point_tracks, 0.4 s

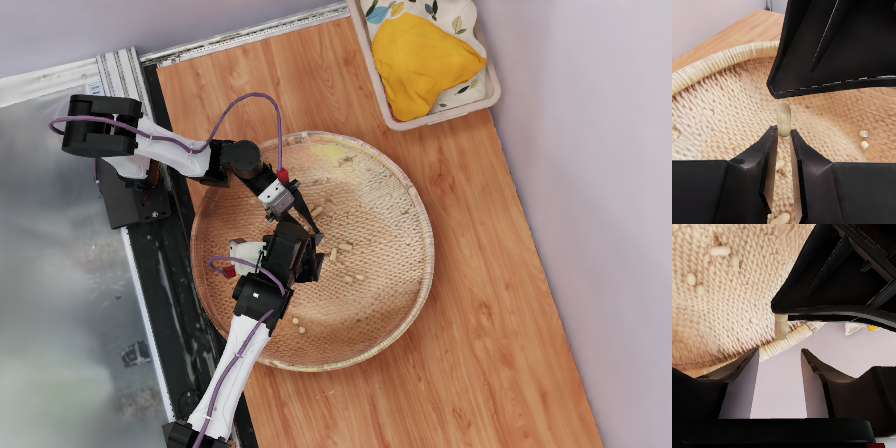R -38 43 1288, 17 -31 93, -4 -95 -31, 36. L -45 19 1325, 71 70 -9, -70 70 -13, 12. Camera 1493, 2 -16 -99
0: (302.2, 270.7, 1.176)
1: (316.6, 260.6, 1.297)
2: (315.3, 232.6, 1.279)
10: (269.6, 190.8, 1.336)
11: (307.2, 239.4, 1.323)
12: (318.7, 228.0, 1.327)

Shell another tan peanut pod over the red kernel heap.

0: (303.1, 268.6, 1.183)
1: (317.2, 258.3, 1.304)
2: (315.9, 230.4, 1.286)
10: (269.8, 191.0, 1.338)
11: (308.0, 238.9, 1.325)
12: (318.3, 228.7, 1.329)
